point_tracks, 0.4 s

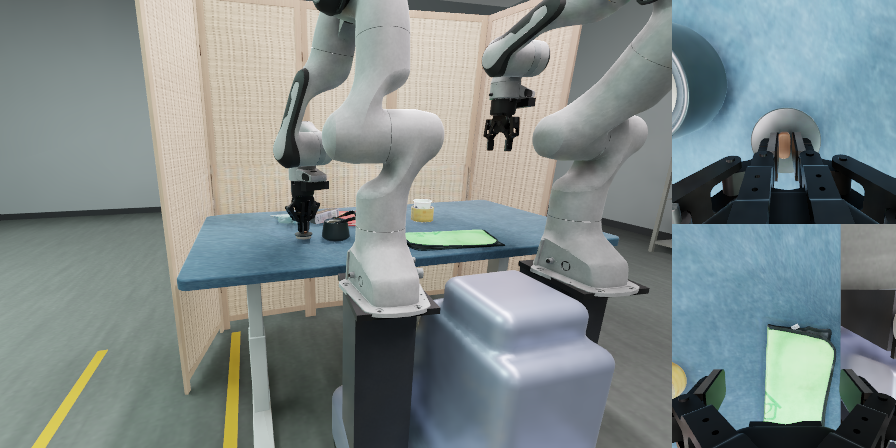R 536 -247 1111, 0 97 23, 18 23 -96, 85. L -107 10 1118, 0 97 23, -74 16 -65, 11. Camera 343, 0 -97 -26
0: (502.8, 110.8, 1.083)
1: (488.9, 148.8, 1.161)
2: (509.3, 149.3, 1.060)
10: (302.8, 191.0, 1.090)
11: (299.9, 227.8, 1.108)
12: (307.4, 226.2, 1.128)

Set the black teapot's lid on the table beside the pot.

10: (301.6, 194.2, 1.096)
11: (299.9, 230.3, 1.120)
12: (304.8, 229.2, 1.132)
